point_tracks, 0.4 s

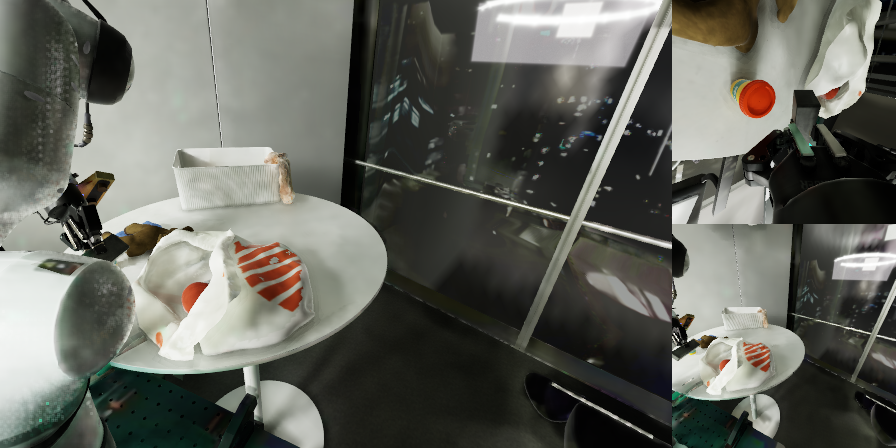R -534 63 696, 57 82 -5, 73 -53 -43, 28. Camera 488, 6 -89 -44
0: (68.1, 208.6, 0.701)
1: (92.5, 257.7, 0.706)
2: (101.0, 247.0, 0.685)

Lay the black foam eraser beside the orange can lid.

0: (52.7, 228.8, 0.681)
1: (86.8, 272.7, 0.684)
2: (91.3, 267.3, 0.678)
